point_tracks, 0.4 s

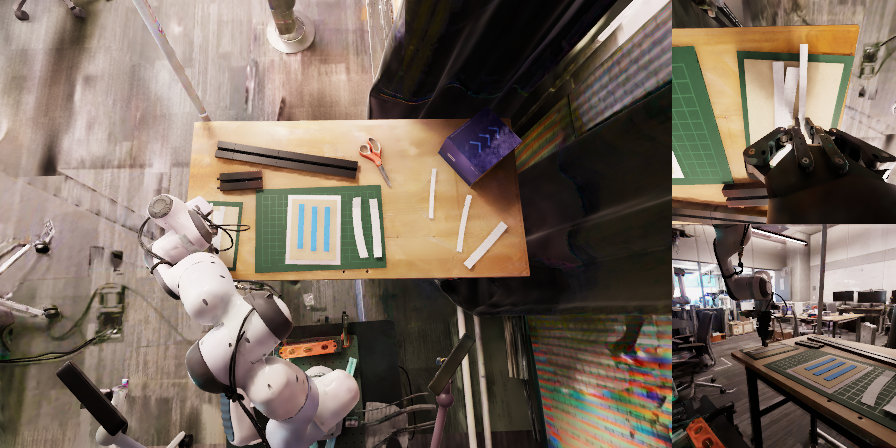R -447 40 1307, -2 25 97, -100 -2 -2, 10. Camera 1308, 0 -24 -97
0: (193.4, 227.2, 1.191)
1: (209.6, 235.9, 1.307)
2: (200.9, 235.7, 1.307)

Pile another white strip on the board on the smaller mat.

0: (193.6, 226.1, 1.190)
1: (209.0, 234.4, 1.306)
2: (203.1, 234.2, 1.306)
